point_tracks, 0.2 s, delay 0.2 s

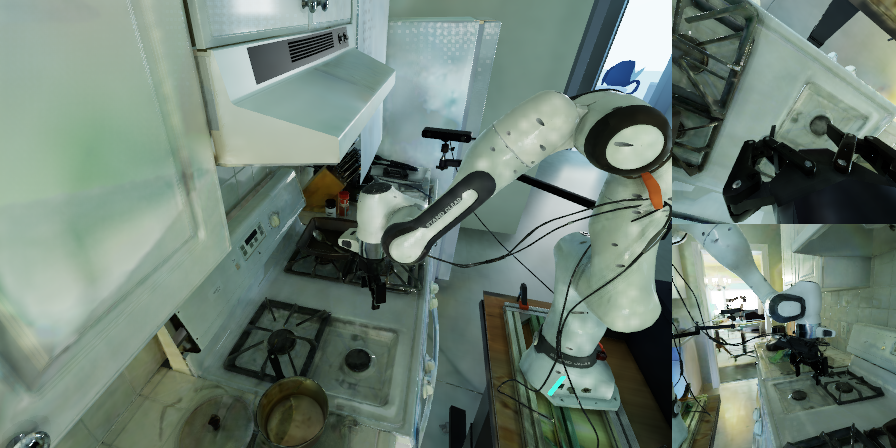R 95 208 957, 0 86 52, 26 50 -83, 89. Camera 803, 0 -84 -54
0: (372.2, 264.0, 0.895)
1: (363.7, 285.4, 1.002)
2: (376.8, 311.7, 0.912)

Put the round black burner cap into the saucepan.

0: (363.5, 287.8, 0.855)
1: (359.1, 306.2, 0.965)
2: (364.8, 337.3, 0.873)
